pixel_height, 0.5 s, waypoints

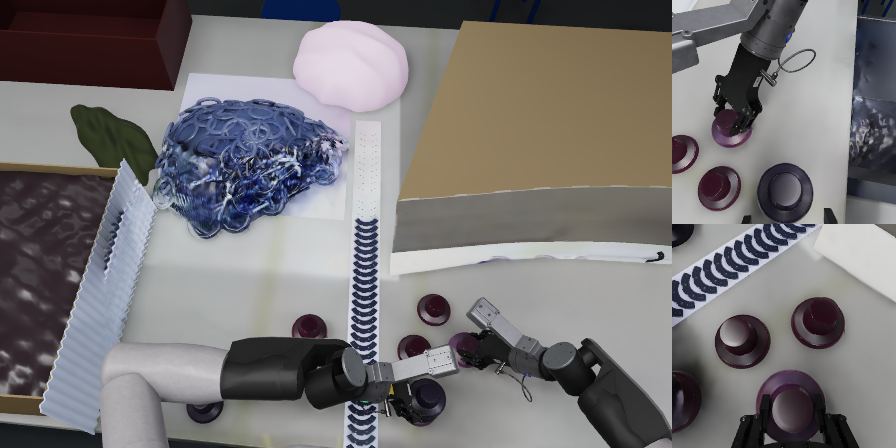R 303 1144 344, -42 82 39, 67 -1 74, 40. L 163 1048 226, 57 82 9, 16 -1 -99, 70. Camera 1222, 1 87 49, 100 -2 0

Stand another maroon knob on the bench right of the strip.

R471345075500501500480 L417392174501501500501
